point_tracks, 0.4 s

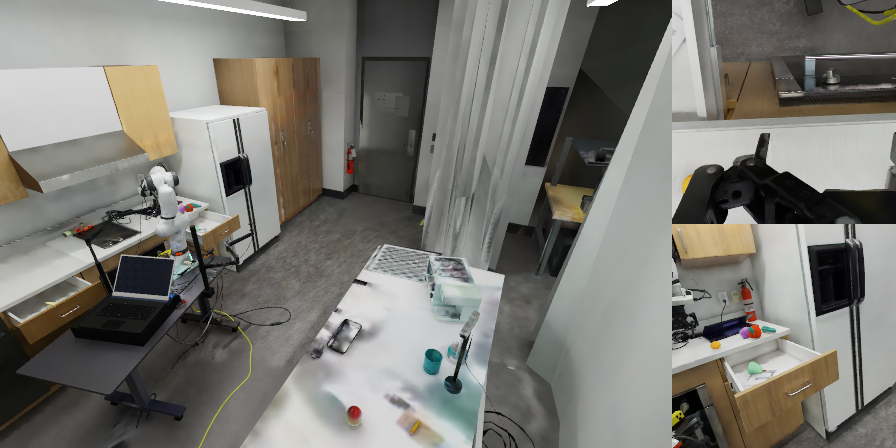R -1502 -68 2692, -7 91 42, -44 35 -83, 87. Camera 1543, 0 -88 -48
0: (158.3, 203.0, 2.642)
1: (166.2, 214.1, 2.737)
2: (154.9, 218.1, 2.648)

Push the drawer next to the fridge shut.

0: (168.3, 203.3, 2.690)
1: (175.1, 214.1, 2.786)
2: (164.2, 218.1, 2.696)
